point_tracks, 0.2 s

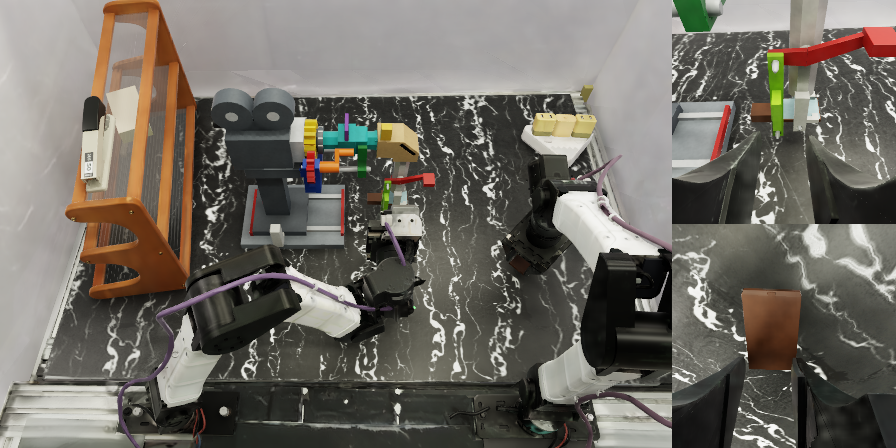R 355 72 962, 21 34 92, 68 62 -39, 35. L 98 -11 924, 1 -87 50, 100 0 -3, 32. Camera 921, -4 -52 -85
0: (531.8, 242.5, 0.853)
1: (510.9, 252.8, 0.973)
2: (534.8, 271.5, 0.952)
10: (392.2, 278.7, 0.865)
11: (404.0, 218.2, 0.923)
12: (375.2, 218.1, 0.925)

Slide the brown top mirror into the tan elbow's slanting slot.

0: (528.5, 230.0, 0.808)
1: (502.6, 244.5, 0.925)
2: (511.9, 251.2, 0.921)
10: (392.2, 278.7, 0.865)
11: (404.1, 218.1, 0.923)
12: (375.1, 218.1, 0.925)
